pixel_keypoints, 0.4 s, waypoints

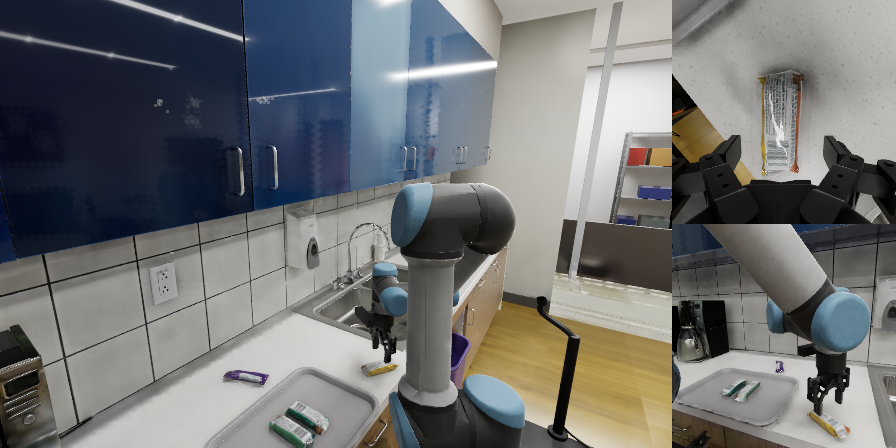R 149 423 1106, -1 97 23, -37 -21 91, 73. Camera 727, 0 -97 -23

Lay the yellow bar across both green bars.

R544659507551720506536696506
